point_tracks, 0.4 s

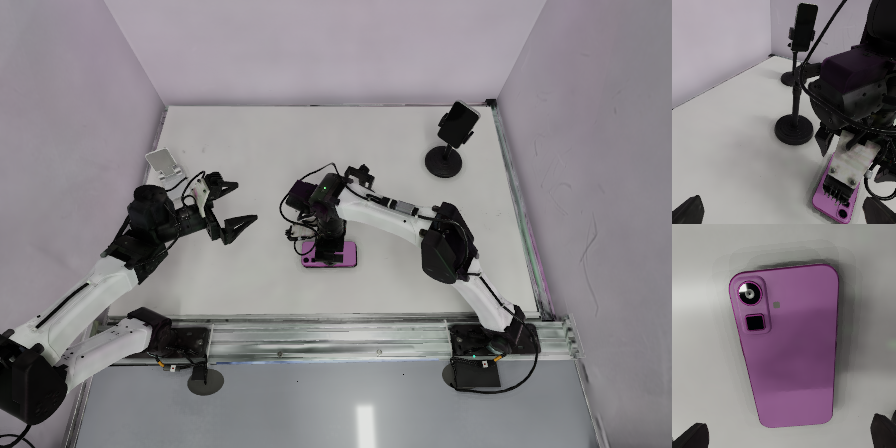R -9 55 948, 2 48 88, 8 -88 48, 94. L -207 -48 814, 83 -34 44, 52 76 -39, 95. Camera 948, -1 -45 -89
0: (330.9, 223.1, 0.842)
1: (330.4, 266.4, 0.921)
2: (334.4, 226.0, 0.975)
10: (187.0, 220.6, 0.761)
11: (253.2, 221.7, 0.792)
12: (231.1, 183.3, 0.836)

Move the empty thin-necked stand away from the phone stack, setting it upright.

0: (358.1, 215.5, 0.782)
1: (344.5, 256.9, 0.871)
2: (360.9, 215.6, 0.914)
10: (187.5, 221.4, 0.763)
11: (253.6, 223.0, 0.795)
12: (231.6, 184.9, 0.841)
